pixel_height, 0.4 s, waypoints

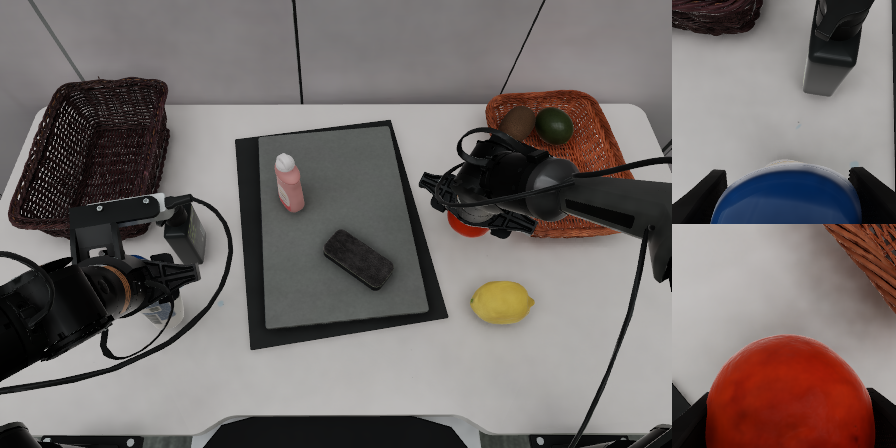R 211 610 365, 21 91 35, 87 -1 -49, 67. L -244 537 221, -13 88 46, 97 2 24, 59. Camera 688, 0 87 49, 100 0 0

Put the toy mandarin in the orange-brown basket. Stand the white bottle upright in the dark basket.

R473207087501501501460 L130262190503501499460
